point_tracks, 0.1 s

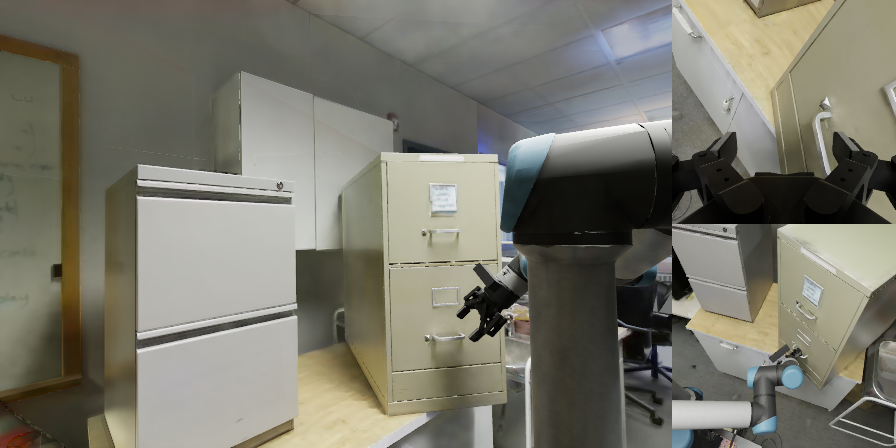R 352 277 881, -58 76 30, -1 -37 93, 85. Camera 539, -2 -100 3
0: (498.3, 295.7, 0.845)
1: (473.9, 340.1, 0.833)
2: (459.2, 314.3, 0.930)

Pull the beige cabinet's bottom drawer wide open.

0: (504.4, 297.4, 0.880)
1: (479.7, 338.7, 0.888)
2: (462.6, 308.0, 0.971)
